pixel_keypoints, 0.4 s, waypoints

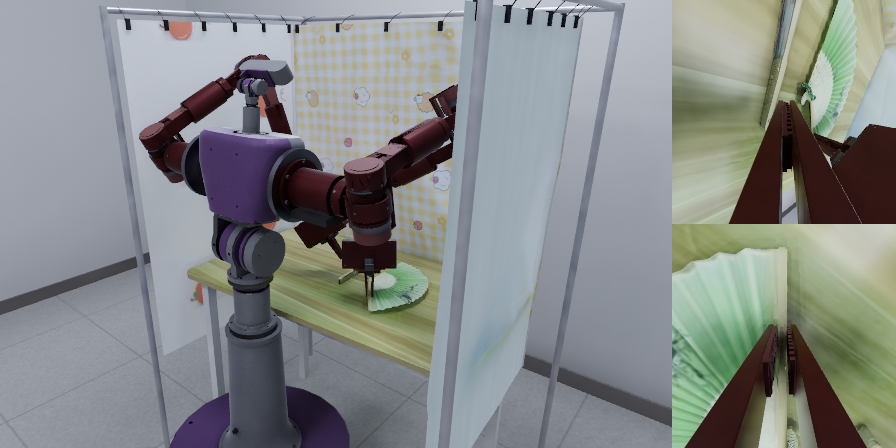R 101 205 1506, 2 99 10, -100 1 6, 7. L 16 100 1641, 56 83 8, 76 -47 -45, 0. Camera 741, 0 -94 -34

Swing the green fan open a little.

R532546501536604501530604501 L506509477529553477524557478
